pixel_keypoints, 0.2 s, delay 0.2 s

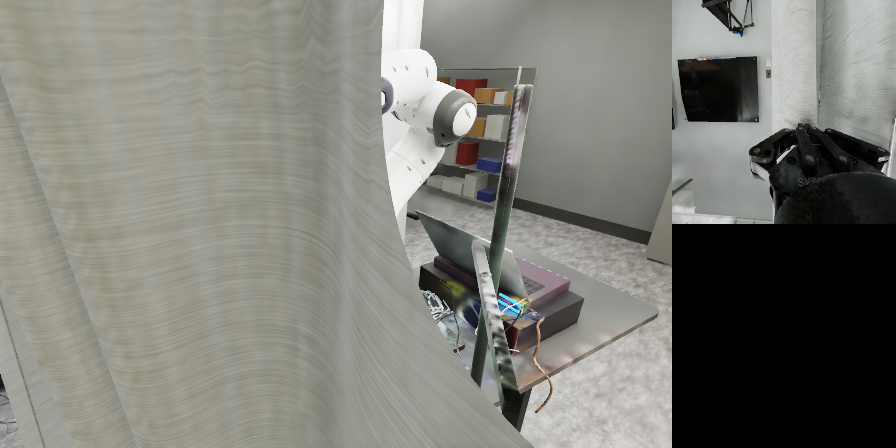R -351 -143 467, -83 39 -39, 52 32 -79, 6. Camera 728, 0 -93 -38

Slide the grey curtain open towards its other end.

R322300499227333495226335502
